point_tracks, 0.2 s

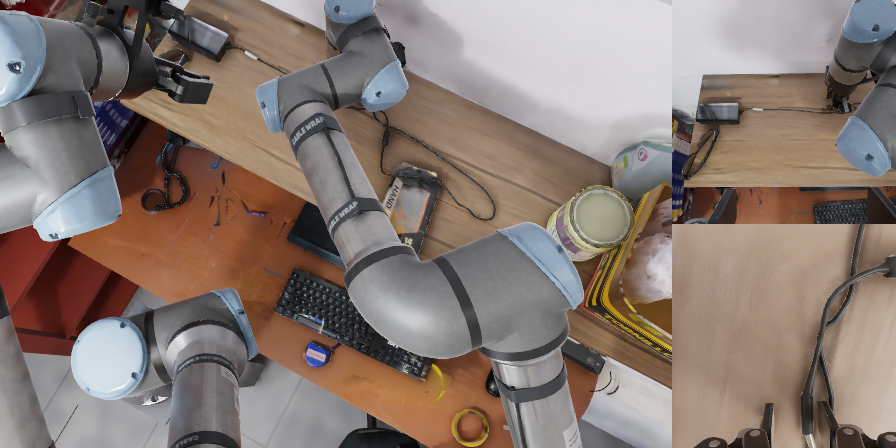R 23 -260 1231, 0 24 97, -29 93 -23, 34. L -204 -198 797, 23 -21 95, 88 46 -12, 87. Camera 1724, 0 -24 -97
0: (348.4, 61.3, 1.114)
1: (351.4, 79.4, 1.237)
2: (343.5, 103.5, 1.225)
10: (123.1, 64.8, 0.683)
11: (211.8, 86.4, 0.791)
12: (140.0, 50.2, 0.803)

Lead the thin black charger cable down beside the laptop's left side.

0: (348.2, 63.5, 1.121)
1: (348.9, 88.7, 1.240)
2: (345.9, 97.8, 1.235)
